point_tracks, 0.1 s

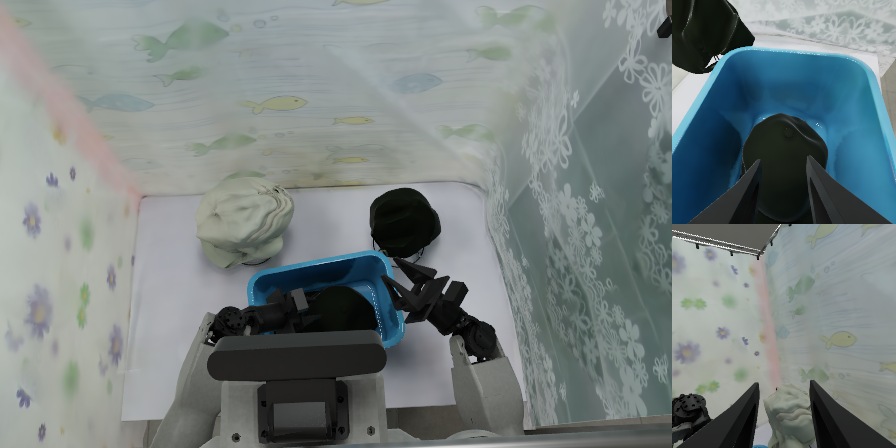R 105 86 1019, -75 -64 -17, 53 -73 43, 40. L -48 187 1215, 80 -6 60, 32 88 -34, 35. Camera 1408, 0 -36 -93
0: (439.7, 310.8, 1.039)
1: (385.3, 283.1, 1.006)
2: (401.1, 258.3, 1.032)
10: (266.3, 318.2, 1.143)
11: (318.1, 321.1, 1.205)
12: (310.4, 297.7, 1.224)

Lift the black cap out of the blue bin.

0: (443.7, 313.8, 1.036)
1: (390.3, 285.0, 1.001)
2: (406.3, 260.2, 1.028)
10: (269.9, 313.6, 1.148)
11: (320.6, 318.3, 1.211)
12: (313.3, 294.4, 1.230)
